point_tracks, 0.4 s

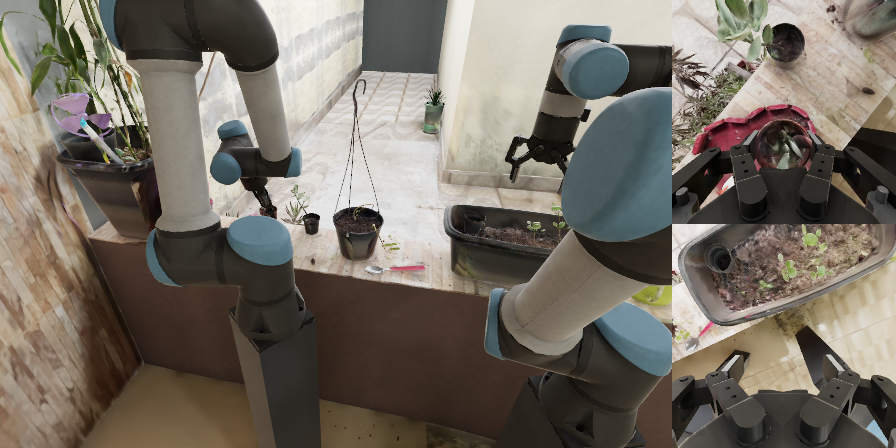R 433 -84 784, 0 85 53, 80 32 -51, 85. L -212 -38 1154, 24 74 63, 45 49 -75, 50. Camera 712, 0 -84 -55
0: (554.5, 129.9, 0.720)
1: (511.5, 178.6, 0.811)
2: (564.3, 191.4, 0.757)
10: (255.1, 181.0, 1.079)
11: (272.7, 217.2, 1.128)
12: (265.9, 207.0, 1.180)

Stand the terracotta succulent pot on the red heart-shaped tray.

10: (251.6, 184.6, 1.084)
11: (267.1, 217.4, 1.149)
12: (264.1, 213.1, 1.171)
